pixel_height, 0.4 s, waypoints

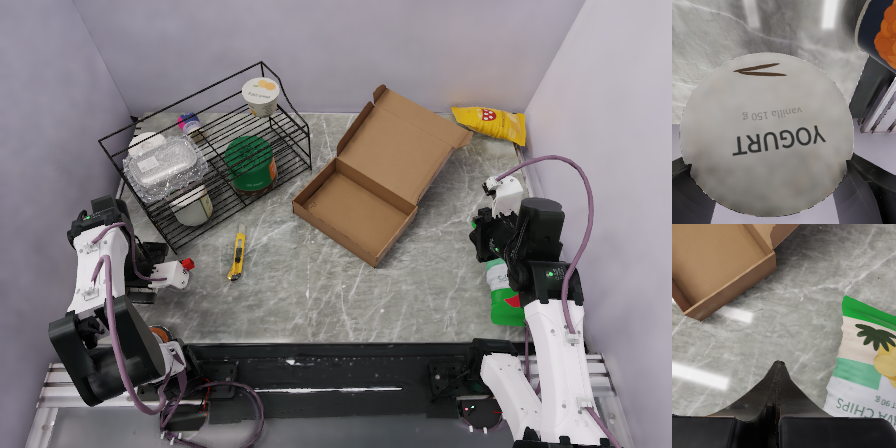R 294 742 423, -24 57 79, 96 -1 29, 0. L -419 858 357, -7 100 -1, -2 -1 -100, 78. Camera 963, 2 86 51, 100 -2 0

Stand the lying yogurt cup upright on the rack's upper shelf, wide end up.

R474234221500500500500 L127282117501499501493
